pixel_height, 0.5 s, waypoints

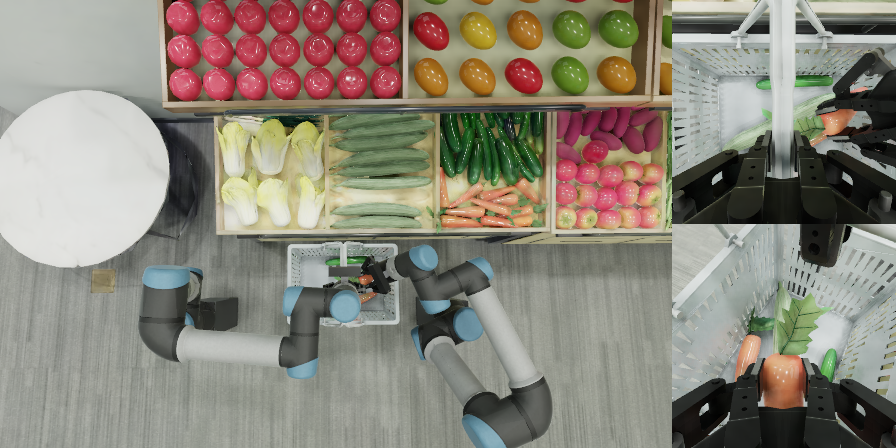R 94 1343 -3, -55 80 -23, -45 -6 89, 31. L 22 1256 -17, 0 98 18, 100 0 1, 17. Camera 1651, 0 99 14, 100 0 0

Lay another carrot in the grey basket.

R357295206455530475469 L344285395500500500483
